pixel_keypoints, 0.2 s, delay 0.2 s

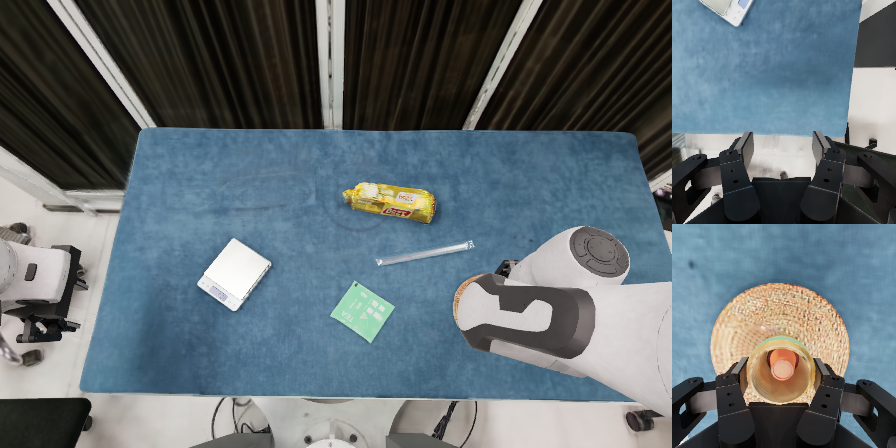R 313 159 799, 0 39 92, 2 92 -39, 54. L -419 130 671, 1 38 92, 2 92 -38, 54. Camera 851, 0 -38 -92

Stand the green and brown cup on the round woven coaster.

R689601501661599498666649503 L188594500
